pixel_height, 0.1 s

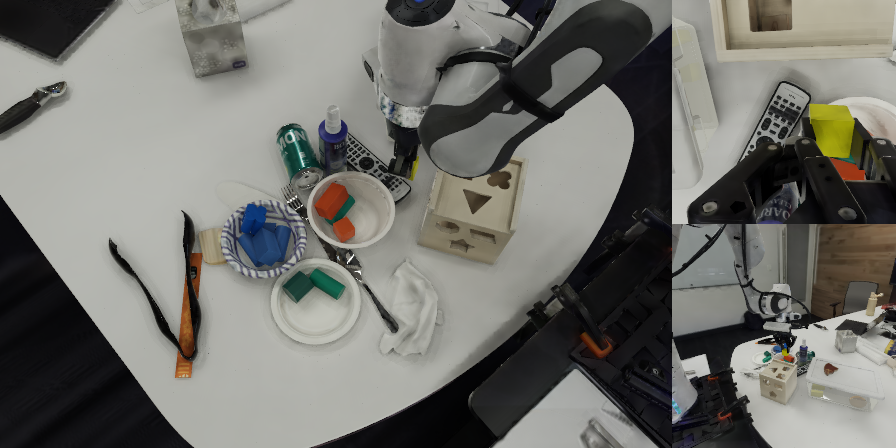R 117 742 486, 9 99 8, -33 10 -94, 30. Camera 918, 0 89 45, 100 0 0

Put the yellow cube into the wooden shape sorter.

R435151200495495495470
